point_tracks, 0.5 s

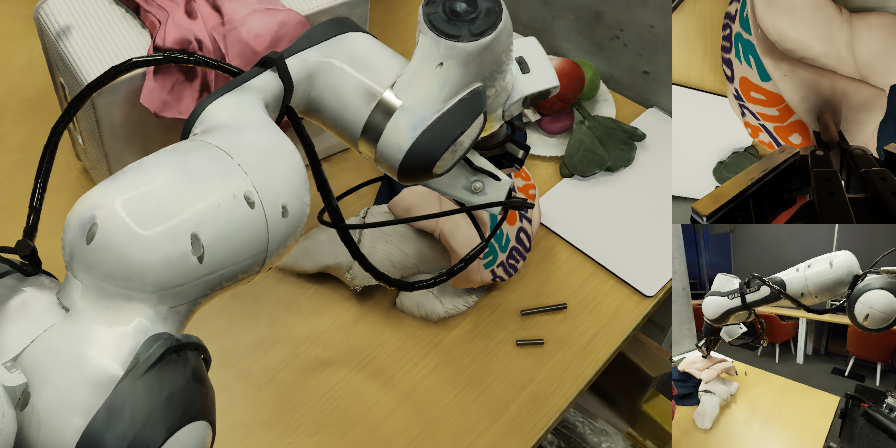R 165 -70 1106, 17 33 93, -89 -35 29, 9. Camera 947, 0 -64 -76
0: (470.5, 122.0, 0.995)
1: (485.3, 169.5, 1.102)
2: (462.9, 161.4, 1.110)

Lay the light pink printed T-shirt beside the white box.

0: (468.3, 45.5, 0.891)
1: (482.0, 103.8, 1.000)
2: (464.7, 98.0, 1.005)
